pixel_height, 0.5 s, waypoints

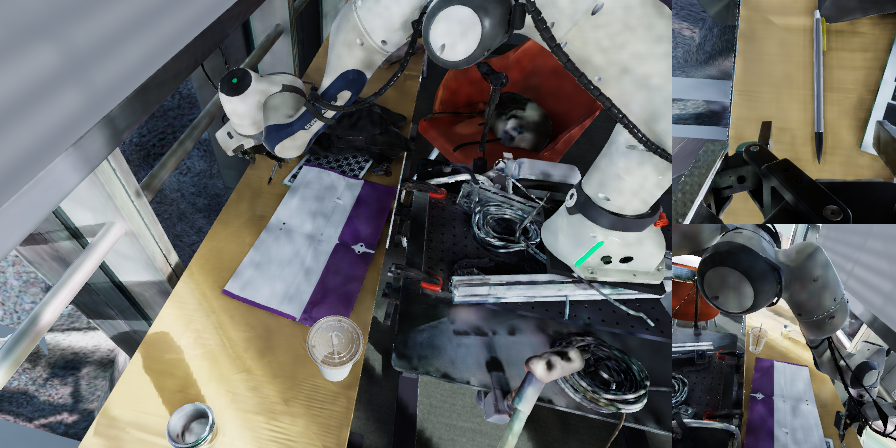R -195 691 823, 2 92 38, 99 5 -16, 76. Camera 753, 0 76 65, 100 0 0

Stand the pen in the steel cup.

R272166035500500501447
